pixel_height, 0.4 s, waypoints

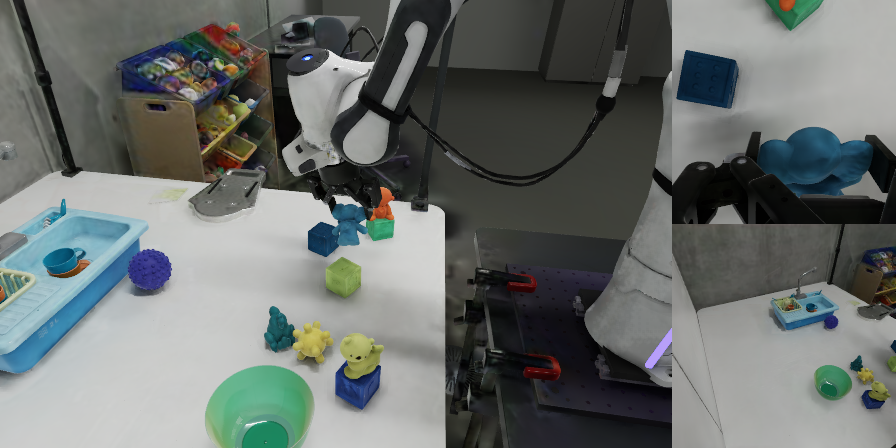R 33 491 803, 22 94 26, 90 -10 -42, 75. Camera 646, 0 54 84, 100 0 0

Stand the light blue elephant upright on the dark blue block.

R329196154572525478460
